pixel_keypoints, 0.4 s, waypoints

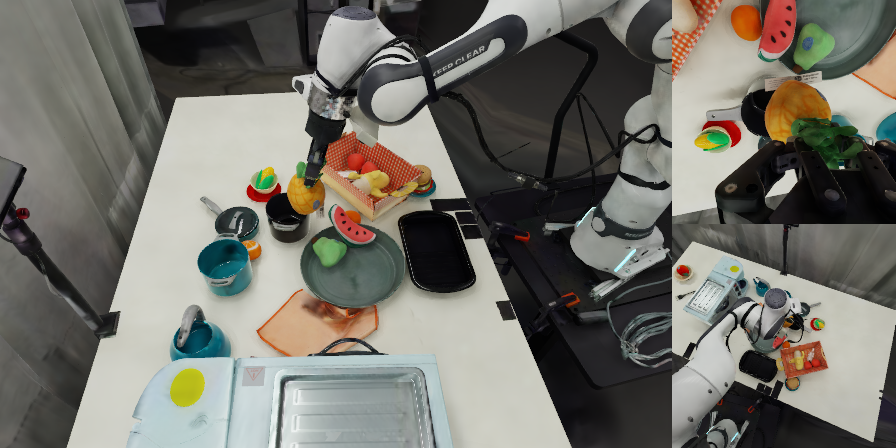R -54 -101 911, -25 70 67, -11 67 -73, 29. Camera 843, 0 -67 -74

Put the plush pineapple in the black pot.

R467349518460412511458421536
